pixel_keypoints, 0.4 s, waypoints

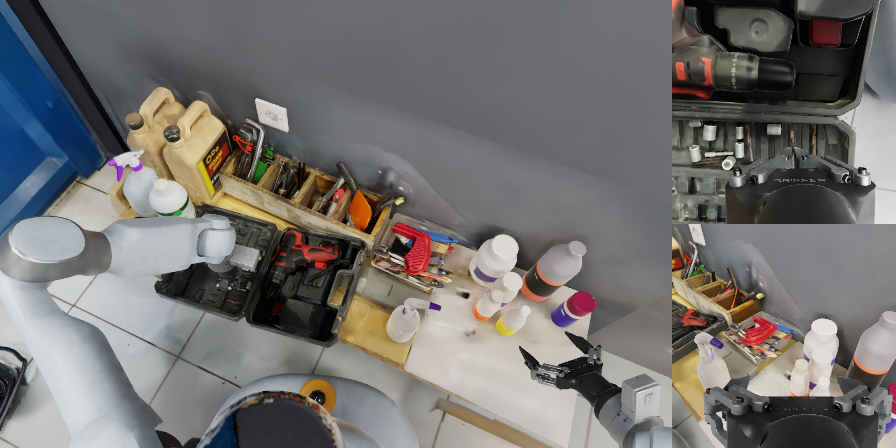R 414 233 919, -25 -37 89, 95 -25 16, 102. L -267 171 1232, -2 48 87, -24 85 -47, 4. Camera 1209, 1 -48 -88

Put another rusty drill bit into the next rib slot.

L392574499400605500402596497
